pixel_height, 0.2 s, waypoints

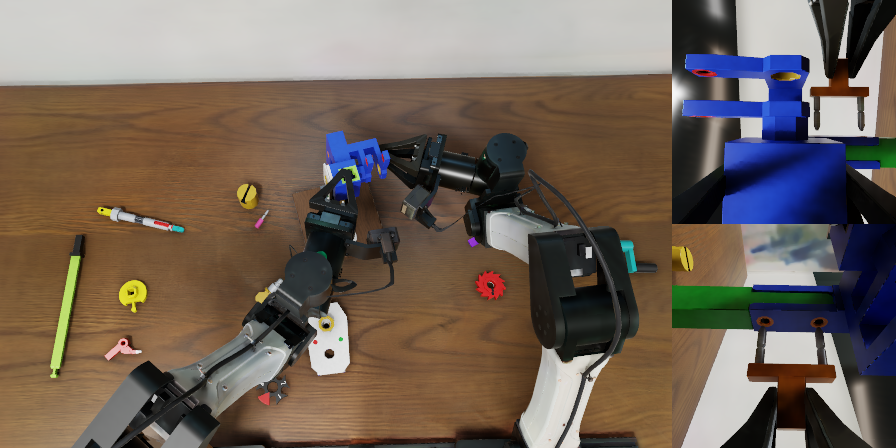R 79 735 420, -96 -1 26, 1 -100 0, 15. L 14 685 339, 26 -1 96, -1 100 1, 52. Camera 932, 0 93 38, 100 0 0

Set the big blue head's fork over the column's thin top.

R381154199500500500485 L344185247500499501459
